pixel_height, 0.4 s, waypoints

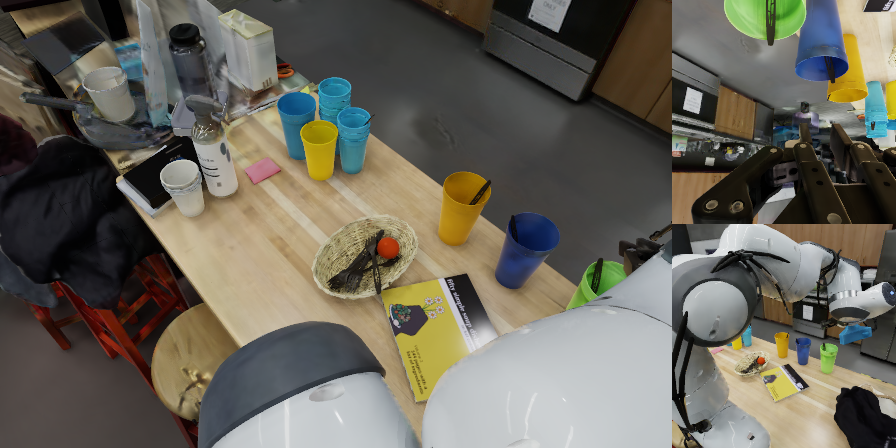R 411 526 380, -11 59 80, -99 1 -15, 23. Camera 821, 0 78 63, 100 0 0

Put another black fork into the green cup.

R633250296499499501499
